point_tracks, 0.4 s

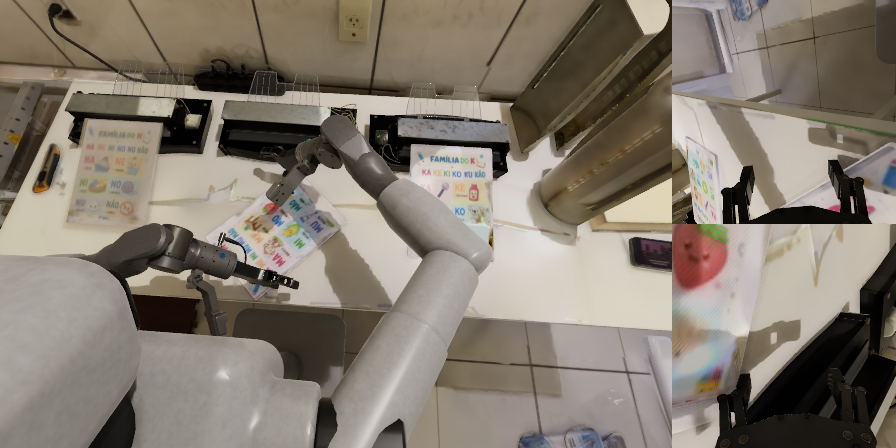R -164 -160 836, -65 0 76, -65 -52 -56, 72. L -119 140 718, 70 38 60, -69 14 71, 72. Camera 762, 0 -37 -93
0: (300.2, 157.1, 0.745)
1: (287.6, 174.9, 0.862)
2: (261.6, 153.4, 0.811)
10: (238.0, 269.6, 0.646)
11: (273.4, 284.9, 0.751)
12: (296.2, 284.8, 0.686)

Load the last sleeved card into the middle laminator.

0: (310.8, 157.2, 0.746)
1: (296.6, 175.3, 0.862)
2: (270.7, 154.8, 0.810)
10: (229.0, 270.4, 0.645)
11: (265.1, 285.9, 0.750)
12: (287.6, 286.2, 0.685)
